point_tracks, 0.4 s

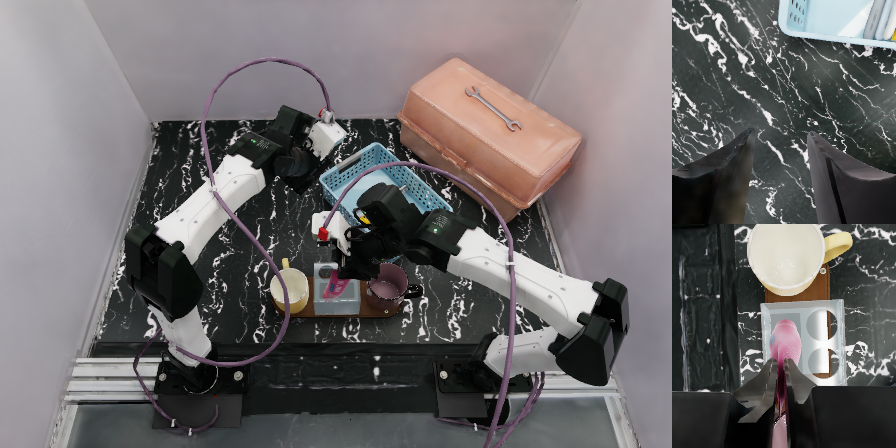R 9 92 797, -74 34 58, 2 -85 53, 6. L -79 -108 918, 26 -10 96, 68 72 -11, 38. Camera 943, 0 -51 -86
0: (391.4, 253.0, 0.727)
1: (340.7, 277.8, 0.790)
2: (340.9, 265.5, 0.804)
10: (279.5, 174.4, 0.803)
11: (309.4, 184.8, 0.915)
12: (291.8, 166.3, 0.921)

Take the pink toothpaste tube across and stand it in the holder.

0: (381.2, 250.4, 0.728)
1: (335.3, 275.8, 0.798)
2: (335.7, 266.6, 0.809)
10: (279.6, 174.5, 0.803)
11: (309.6, 184.9, 0.915)
12: (291.9, 166.4, 0.921)
